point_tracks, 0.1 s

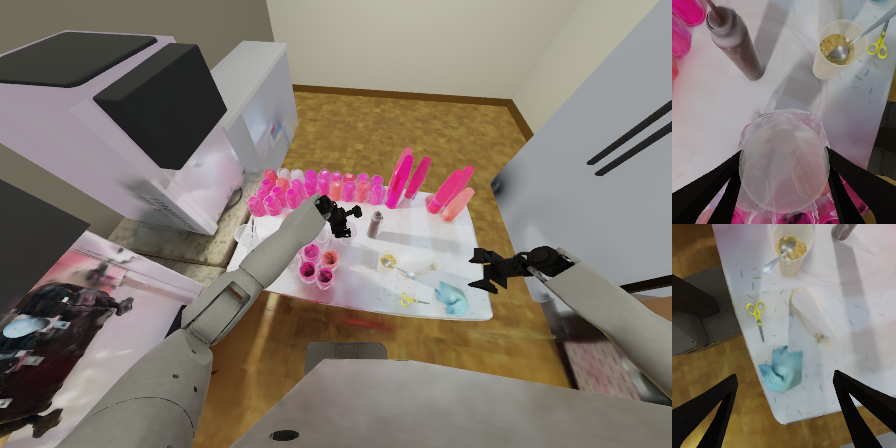R 488 175 709, -38 35 86, 38 -78 49, 89. L 45 21 860, 46 40 79, 17 83 -52, 72. Base. Head 0 58. Camera 1001, 0 -53 -85
0: (510.5, 267.5, 0.606)
1: (471.7, 287.2, 0.682)
2: (473.0, 259.6, 0.735)
10: (333.3, 216.8, 0.765)
11: (348.4, 238.0, 0.836)
12: (344.2, 220.0, 0.884)
base: (0.000, 0.000, 0.000)
head: (0.000, 1.016)

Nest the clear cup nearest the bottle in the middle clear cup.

0: (510.5, 267.5, 0.606)
1: (471.7, 287.2, 0.682)
2: (473.1, 259.5, 0.735)
10: (323.2, 212.1, 0.766)
11: (339.1, 233.4, 0.838)
12: (335.4, 216.0, 0.885)
